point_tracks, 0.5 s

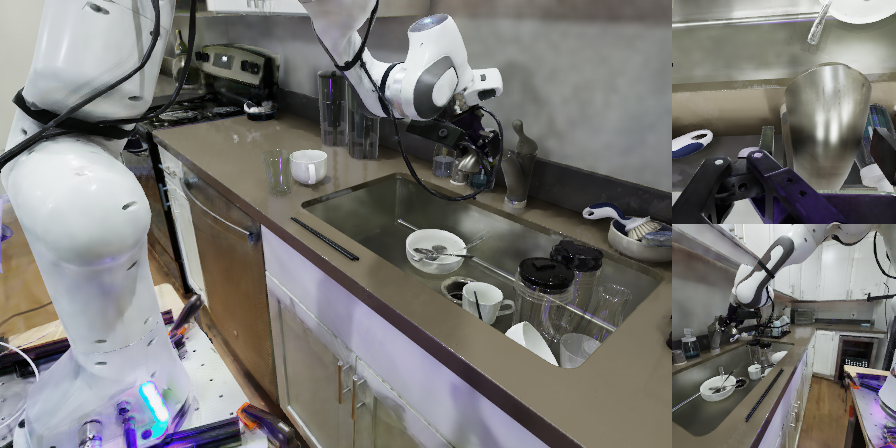R 323 -145 918, 48 59 65, -53 -40 75, 72. Camera 467, -1 -88 -48
0: (464.0, 119.9, 0.840)
1: (495.1, 165.8, 0.884)
2: (463.0, 154.4, 0.953)

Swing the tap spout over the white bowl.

0: (441.6, 110.4, 0.918)
1: (472.4, 156.9, 0.935)
2: (455.6, 145.2, 1.014)
